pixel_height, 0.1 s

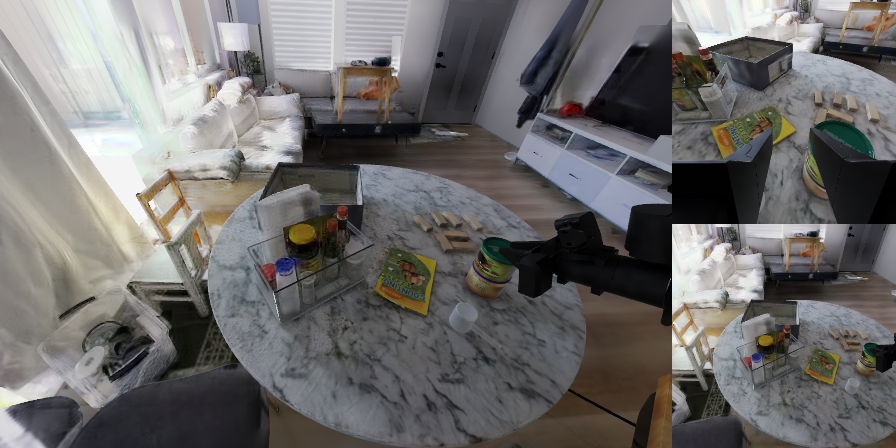R 349 325 350, -45 41 79, 87 1 49, 33. Camera 517, 2 62 79, 100 -3 0

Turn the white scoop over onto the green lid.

R516250202513494507501
